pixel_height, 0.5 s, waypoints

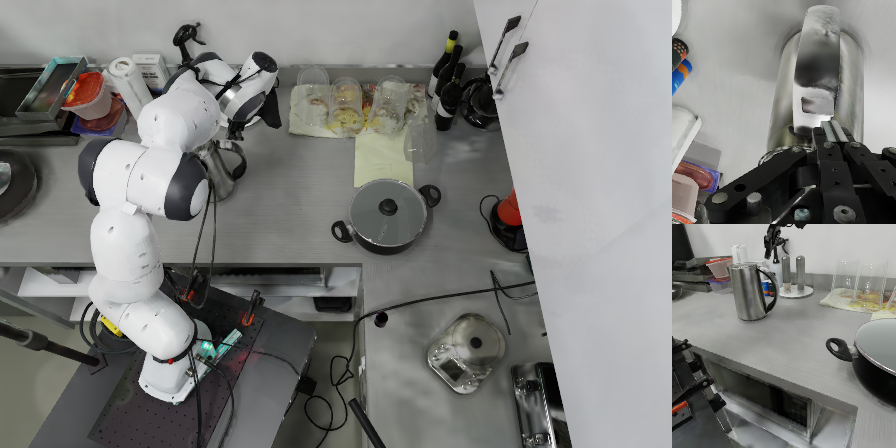R -321 1069 846, -45 89 4, 21 15 -97, 2. Camera 1332, 0 89 45, 100 0 0

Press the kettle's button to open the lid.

R233134258482497502498
